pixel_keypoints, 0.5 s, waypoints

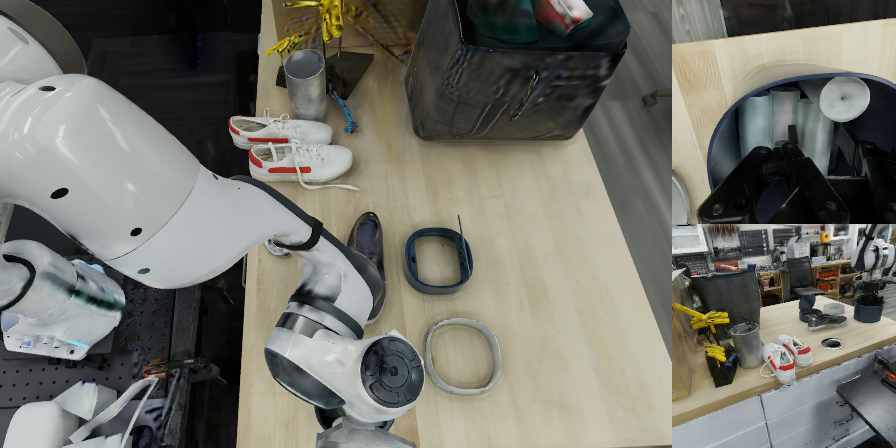R 17 302 744, -12 45 88, -99 -12 -7, 44. Camera 845, -1 -46 -89

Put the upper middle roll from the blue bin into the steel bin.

R522751504528762504495757506
